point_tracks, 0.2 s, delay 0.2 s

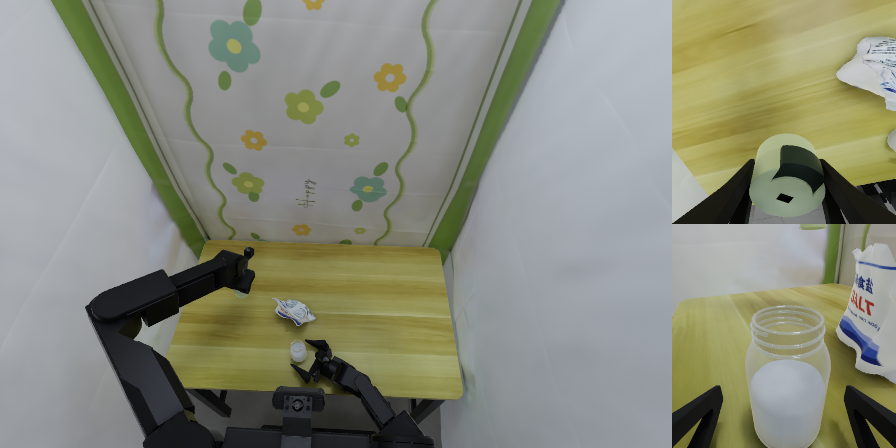R -117 436 1165, -88 -32 35, 47 -69 55, 88. L -314 215 1154, -1 62 79, 95 25 -19, 45. Camera 1219, 1 -62 -78
0: (332.4, 370.5, 1.123)
1: (292.4, 368.4, 1.135)
2: (309.4, 339.7, 1.195)
10: (233.6, 270.2, 1.060)
11: (250.4, 291.5, 1.148)
12: (233.0, 285.9, 1.161)

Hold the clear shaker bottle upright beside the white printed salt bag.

0: (329.8, 367.6, 1.124)
1: (292.9, 360.1, 1.145)
2: (303.6, 342.0, 1.183)
10: (233.7, 270.2, 1.060)
11: (244.4, 289.6, 1.153)
12: (239.0, 287.8, 1.157)
